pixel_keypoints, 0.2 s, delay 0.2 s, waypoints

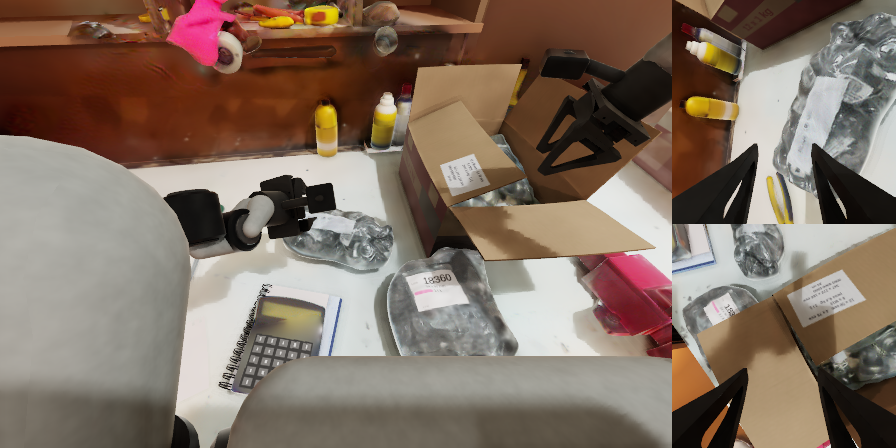R 313 -101 406, -38 50 78, 42 -66 62, 61. L -54 -36 541, 49 -10 87, 17 99 2, 47. Base. Camera 517, 0 -70 -72

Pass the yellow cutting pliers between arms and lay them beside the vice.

R812289497712422497708378502 L403470528453500520446448532 B500500500
